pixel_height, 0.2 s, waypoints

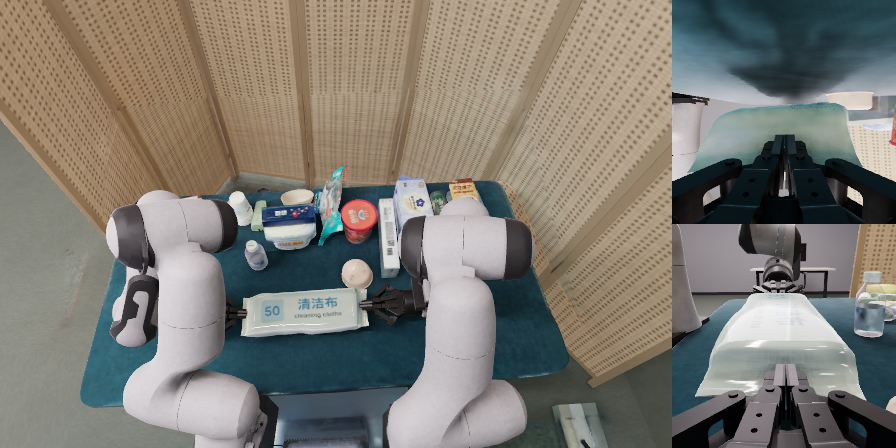R 85 1059 394, -99 11 -3, -3 1 100, 1. L -266 1067 371, 97 23 5, -5 -1 100, 1. Camera 1136, 0 84 54, 100 0 0

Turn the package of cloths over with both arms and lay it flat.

R361311040501499494499 L247315044498501516499
